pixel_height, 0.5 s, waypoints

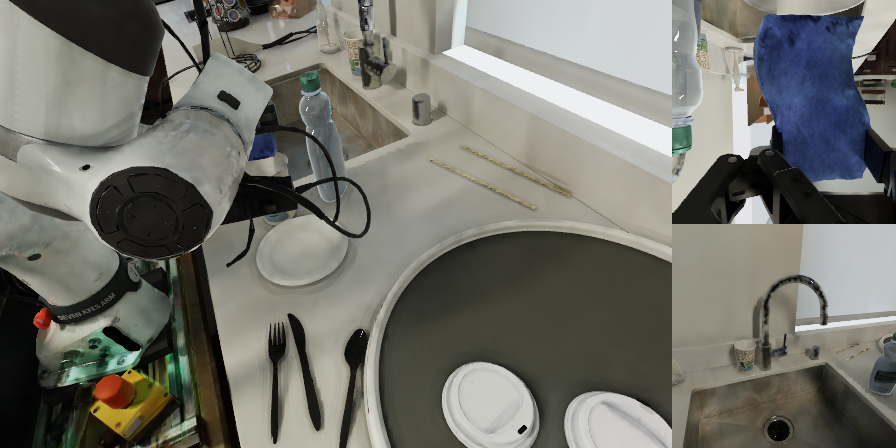R -191 228 494, -14 27 95, -99 -2 -14, 59. Camera 442, -11 69 71, 99 16 0

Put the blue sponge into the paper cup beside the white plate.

R236115209499499500490
